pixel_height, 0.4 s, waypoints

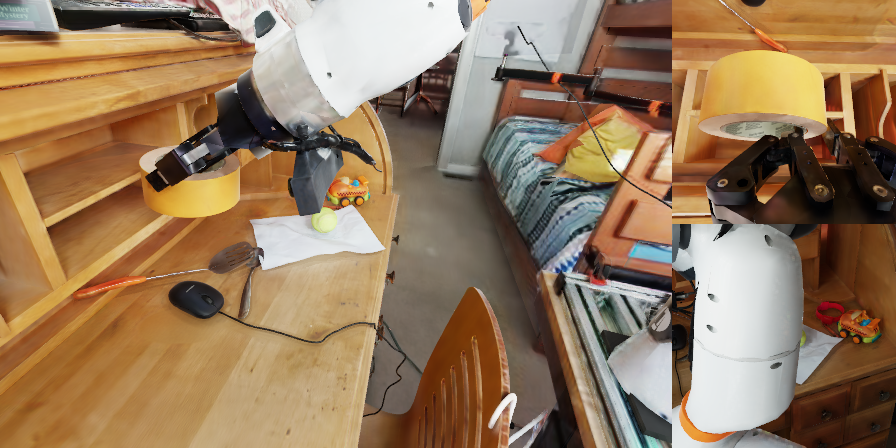R -184 161 374, -81 56 16, -19 -1 -98, 24. Camera 443, 3 50 87, 100 -6 0

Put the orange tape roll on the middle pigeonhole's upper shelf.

R163166293502497501476
